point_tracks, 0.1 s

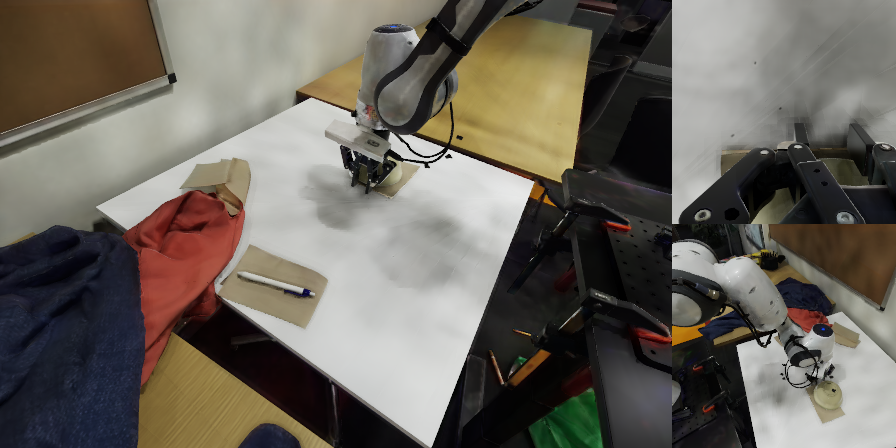R 63 -95 829, -10 71 69, -82 -45 34, 36. Camera 508, 9 -72 -69
0: (370.6, 141.4, 0.746)
1: (371.8, 189.7, 0.819)
2: (352.3, 180.2, 0.838)

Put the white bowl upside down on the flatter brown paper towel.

0: (372.9, 137.9, 0.752)
1: (374.2, 186.2, 0.825)
2: (354.7, 177.1, 0.844)
